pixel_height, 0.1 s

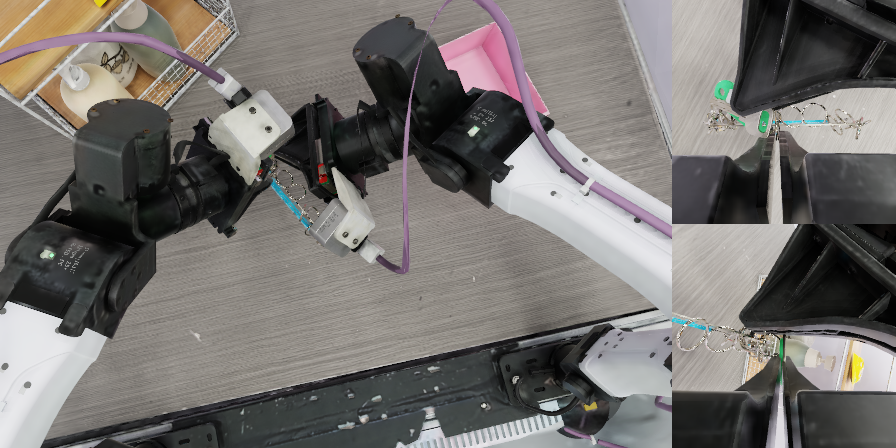R -73 529 184, -88 43 -20, -46 -87 17, 4. L -86 544 156, 60 62 50, 65 -1 -76, 2. Camera 764, 0 98 18, 100 0 0

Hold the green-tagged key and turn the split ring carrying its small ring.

R279146237514512498496 L266175223497515506498
